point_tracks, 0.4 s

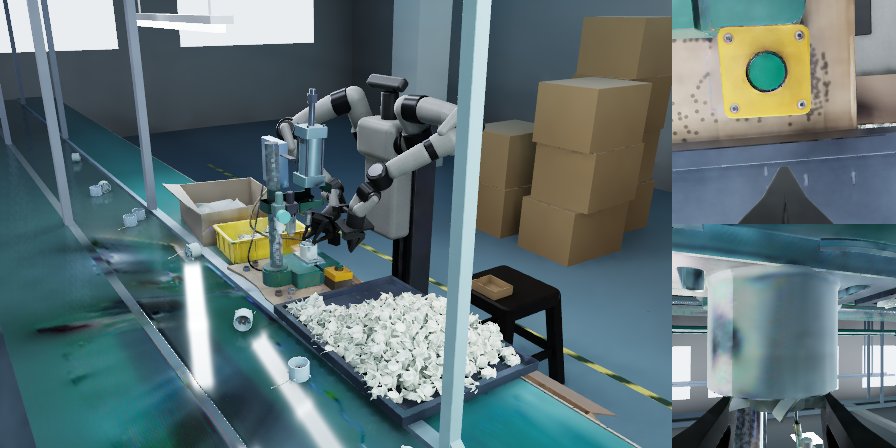R -85 49 1909, -58 67 -46, 76 23 -61, 41. L 45 74 1788, -13 83 54, 88 -16 45, 0. Camera 823, 0 -94 -34
0: (331.3, 214.4, 1.964)
1: (302.9, 236.8, 1.927)
2: (316.6, 241.4, 1.890)
10: (356.6, 215.3, 1.723)
11: (353.6, 248.0, 1.792)
12: (347.8, 249.2, 1.783)

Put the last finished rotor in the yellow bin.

0: (331.3, 207.8, 1.964)
1: (303.6, 230.7, 1.928)
2: (316.1, 234.8, 1.893)
10: (356.7, 215.3, 1.723)
11: (353.6, 248.0, 1.792)
12: (347.9, 249.2, 1.783)
